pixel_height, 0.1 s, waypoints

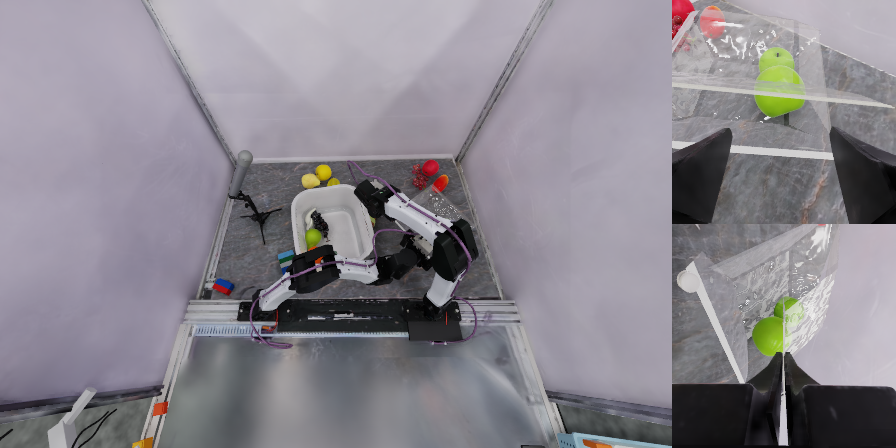R 228 782 496, 55 64 54, 58 -75 31, 2. L 302 834 377, 75 13 65, 65 3 -76, 83. Camera 957, -3 87 49, 100 3 0

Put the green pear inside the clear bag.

R405210178501500499498 L422246162500499498501
